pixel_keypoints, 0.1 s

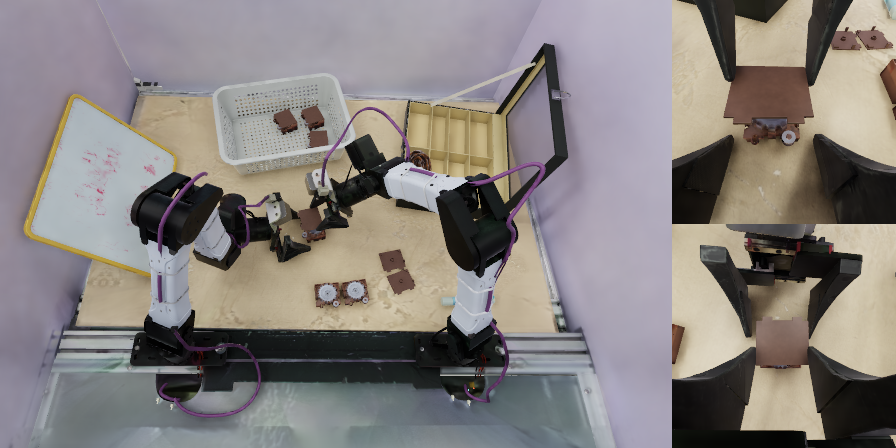R -47 -19 1012, -86 39 34, -27 -90 35, 56. L -83 20 1064, 94 -10 33, 25 85 -46, 87. Camera 975, 4 -46 -89

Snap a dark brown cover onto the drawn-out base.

R524461513483501525480482511 L420517501473535503463483498
